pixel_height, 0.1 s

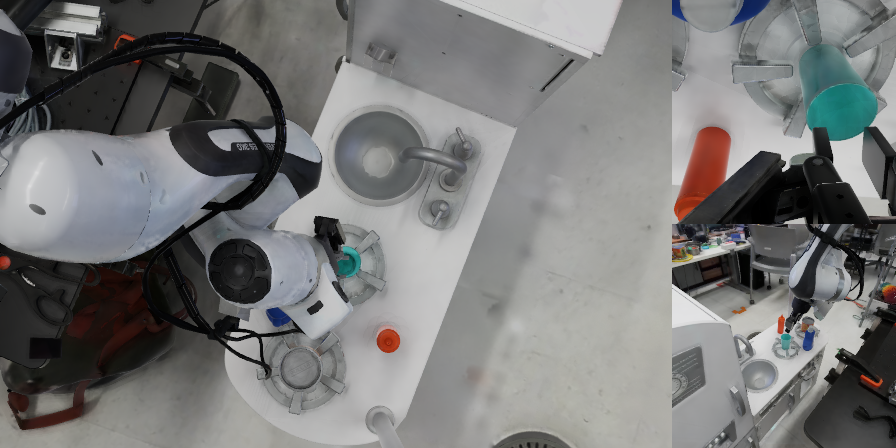R 7 1186 56, 30 95 6, 14 -11 98, 23. Camera 1311, 0 100 10, 100 0 0

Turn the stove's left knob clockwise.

R333264134500500500477
